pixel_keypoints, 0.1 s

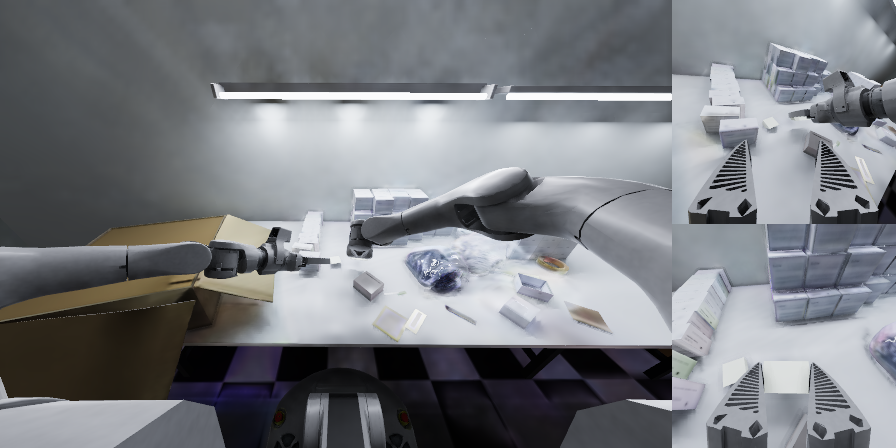R 108 147 896, 10 34 93, 99 8 -14, 84. L -83 135 727, 53 17 83, 84 -1 -54, 119. Base. Camera 654, 0 -86 -50

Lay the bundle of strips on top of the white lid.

R524540485514546486533550488 L455552500494555495464551504 B500500500
